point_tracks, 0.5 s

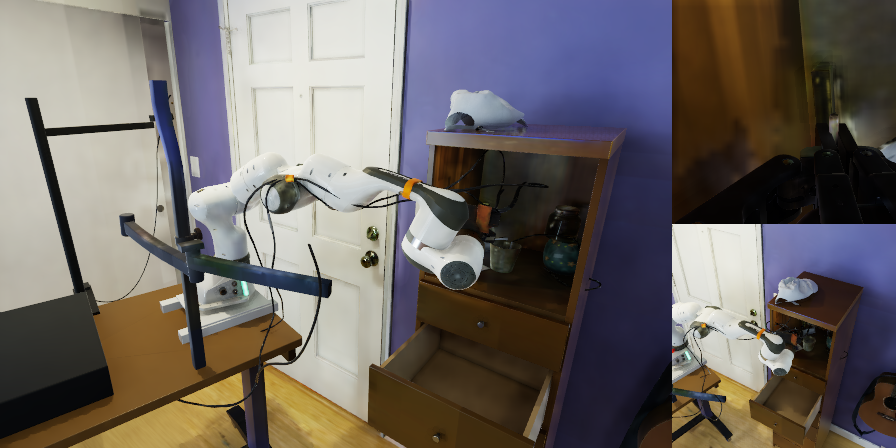R 384 1 1094, 39 -31 87, 92 22 -34, 6. Camera 77, 0 -95 -31
0: (468.0, 238.7, 0.990)
1: (467.5, 223.2, 1.099)
2: (477.0, 225.2, 1.090)

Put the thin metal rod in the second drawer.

0: (465.4, 242.1, 0.991)
1: (465.3, 227.1, 1.100)
2: (472.7, 228.7, 1.093)
